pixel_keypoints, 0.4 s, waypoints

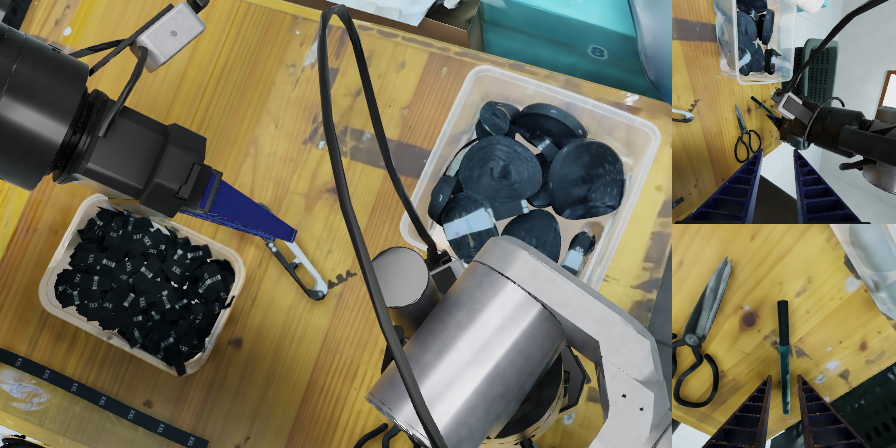R 146 158 809, 20 27 94, 89 -45 -6, 28. L -42 3 688, 85 35 39, 41 3 -91, 33. Camera 857, -18 -23 -96

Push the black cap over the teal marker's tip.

R672759431648805441708761440 L277410500454509497425505503
